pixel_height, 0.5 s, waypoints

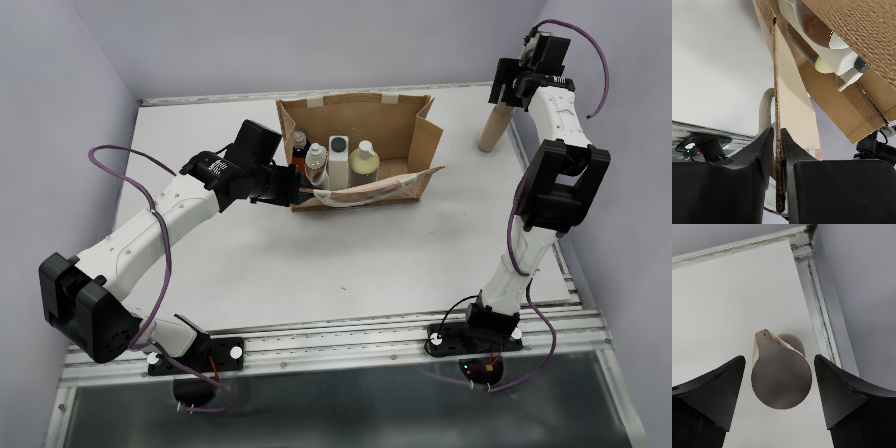R 435 697 726, 14 61 78, 98 -1 -17, 70. L -60 659 420, 38 82 43, 17 -52 84, 6. Camera 866, 0 89 46, 100 1 0

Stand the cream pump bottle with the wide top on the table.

R510106159491500503501 L308191208500500500494
